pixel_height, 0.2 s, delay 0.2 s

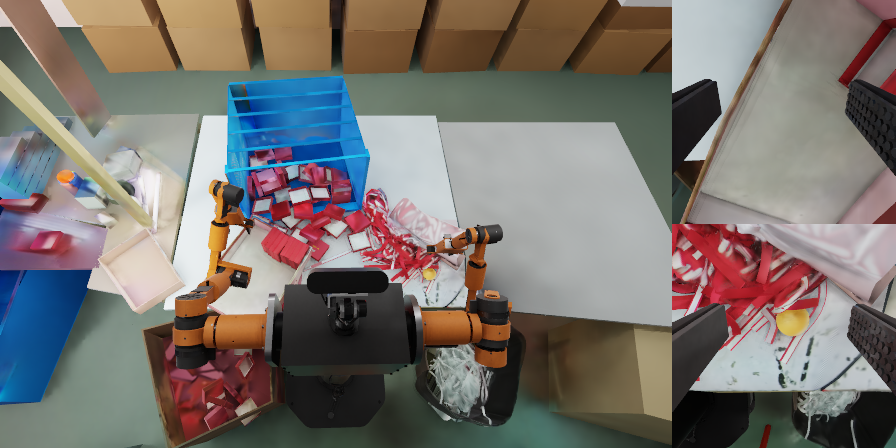R 439 1293 546, 0 97 23, 100 1 -2, 72. L -358 1268 618, 1 100 1, 100 -1 0, 73. Camera 1507, 2 89 46, 100 -2 0

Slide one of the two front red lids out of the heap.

R439253214 L261229231498518497500
